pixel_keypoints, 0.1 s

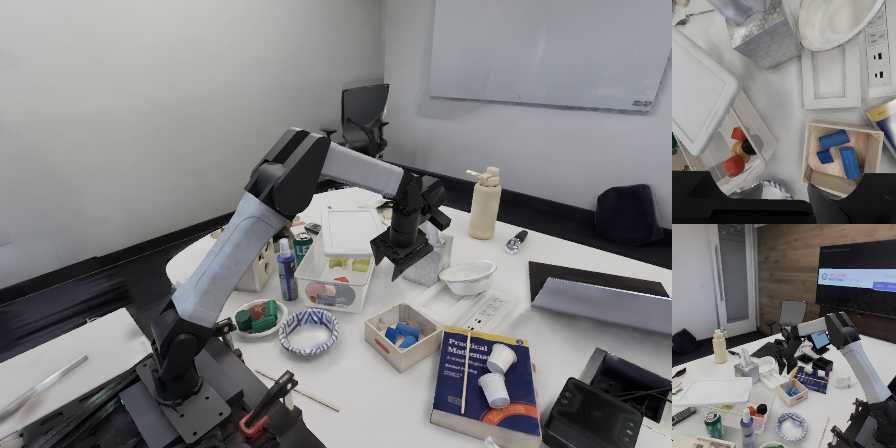R 117 108 856, 7 62 78, 59 61 -53, 54. Camera 663, -4 -90 -44

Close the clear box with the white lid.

R545504533534530531548561537
